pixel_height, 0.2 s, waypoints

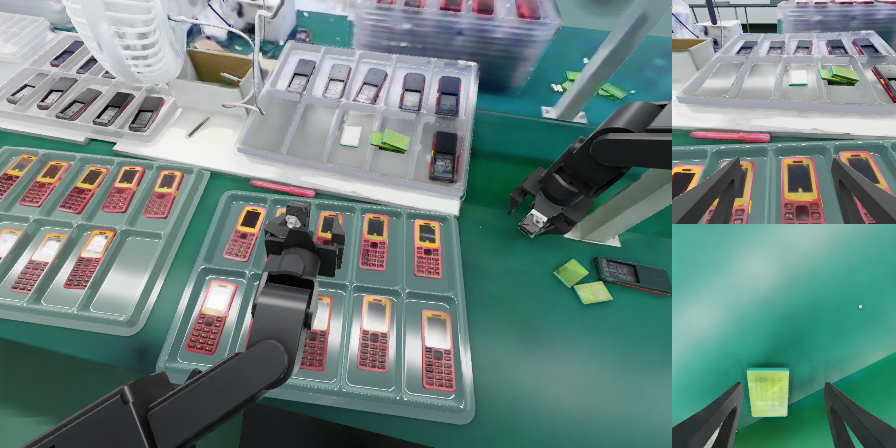R 375 500 300, -1 100 1, -68 -2 73, 61. L -35 420 257, 16 26 95, 99 0 -17, 70. Base. Camera 529, 0 86 50, 100 0 0

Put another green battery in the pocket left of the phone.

R529223021499499499501 L314217109500500500501
